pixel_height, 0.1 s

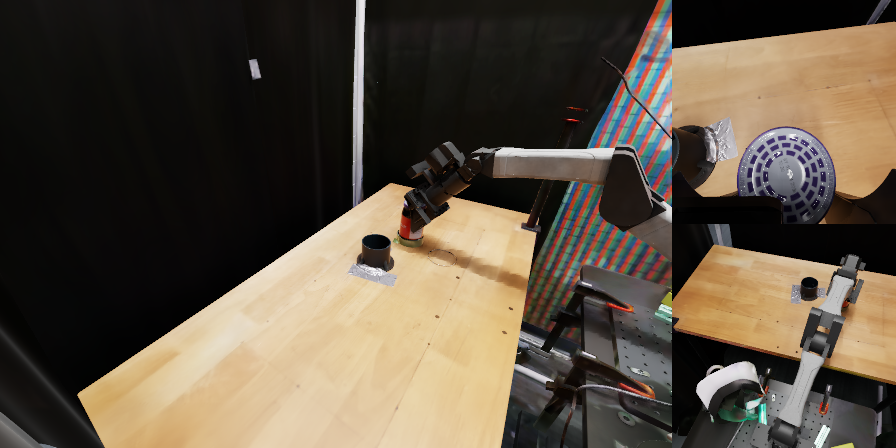R 251 405 704, -45 78 45, 70 0 71, 74. Camera 474, 0 49 87, 100 1 0

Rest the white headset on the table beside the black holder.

R419219084504500506501
